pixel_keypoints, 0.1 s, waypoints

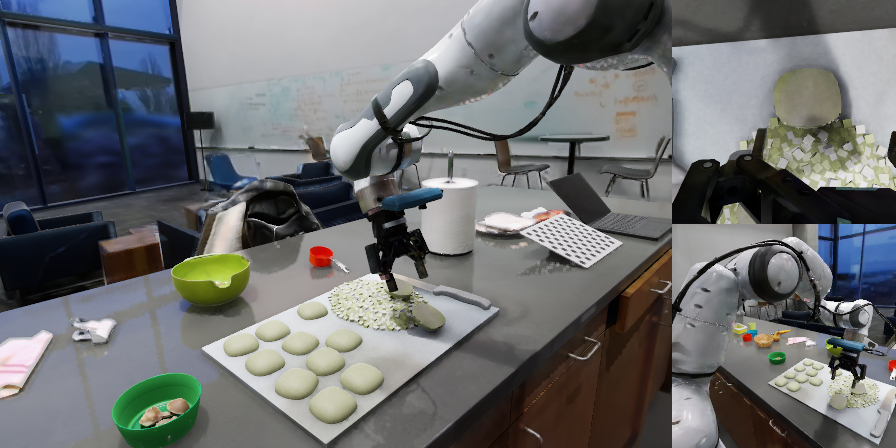R 152 126 821, 32 94 -9, -78 21 -58, 88. Camera 429, -4 -97 -26

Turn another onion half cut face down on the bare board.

R553512520591581515556603505
